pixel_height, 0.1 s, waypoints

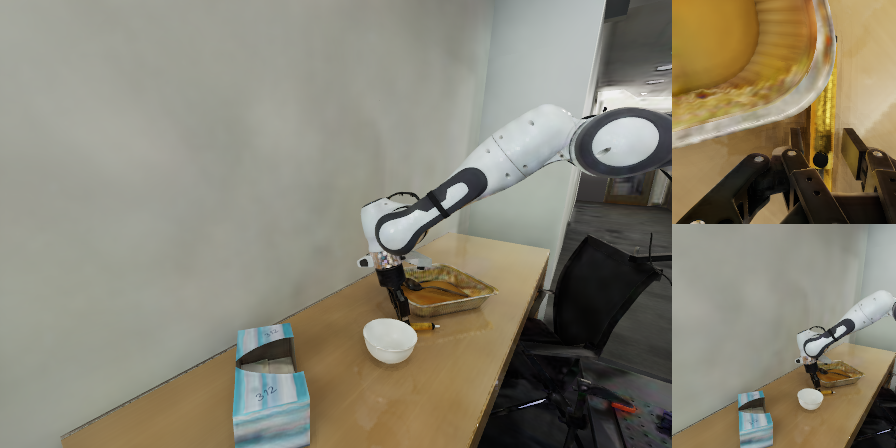R 194 449 721, 29 95 -12, 6 -15 -99, 37. Camera 475, 0 23 97, 100 -1 0

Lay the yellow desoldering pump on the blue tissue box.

R403324017499502504463
